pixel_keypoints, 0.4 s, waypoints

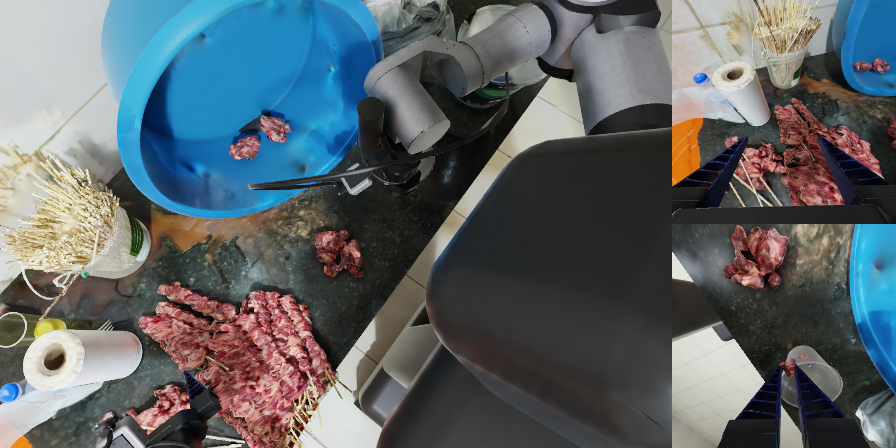R 113 -88 802, 2 31 95, -48 -83 28, 19. L -282 273 618, -50 -45 74, 80 -57 20, 103. Camera 874, -1 -28 -96

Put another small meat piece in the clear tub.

R592328466580384476579371469
